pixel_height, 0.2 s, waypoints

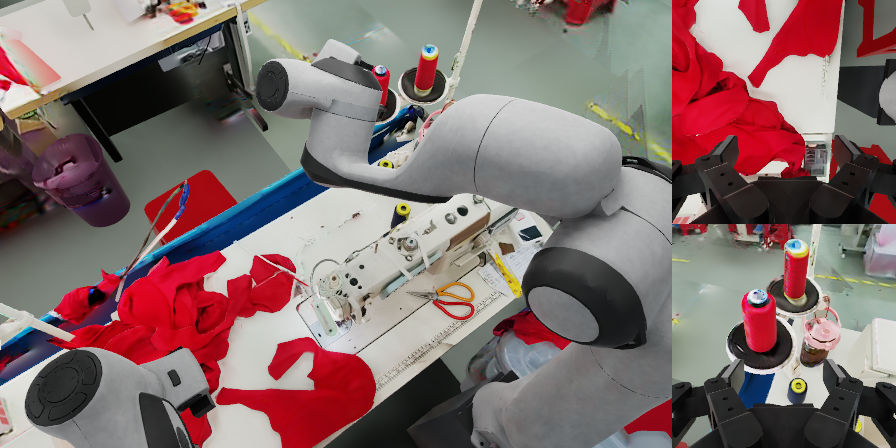R 58 660 656, 46 67 58, 78 0 -62, 70. L -246 740 49, 1 100 -3, 57 -3 -82, 85. Camera 1037, 0 88 48, 100 0 0

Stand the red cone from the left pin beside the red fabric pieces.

R365090366506495496499
